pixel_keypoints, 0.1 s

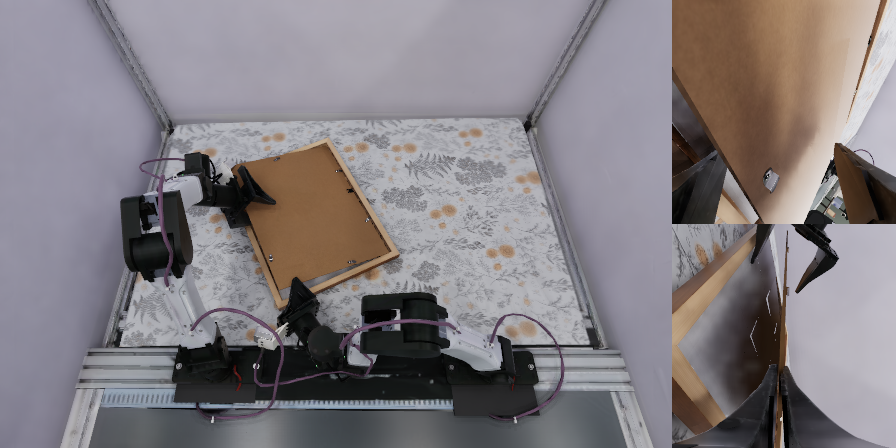R -99 142 939, -61 -68 41, 11 -58 -80, 3. L -197 -38 1064, 68 3 74, 61 -58 -54, 83. Camera 959, -2 -49 -87

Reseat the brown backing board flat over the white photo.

R488650501458593500458588506 L380456505431442501411482504
